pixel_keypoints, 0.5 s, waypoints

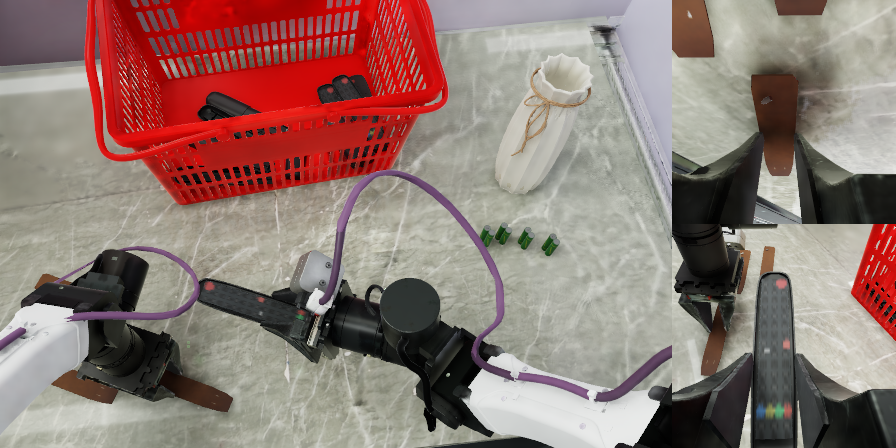R -73 102 741, -94 -21 28, 31 -88 37, 35. L -230 212 846, 1 45 89, 33 -84 42, 28. Camera 870, 0 -44 -90

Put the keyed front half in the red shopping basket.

R599561363499500415510481398 L307699502338710501325754503
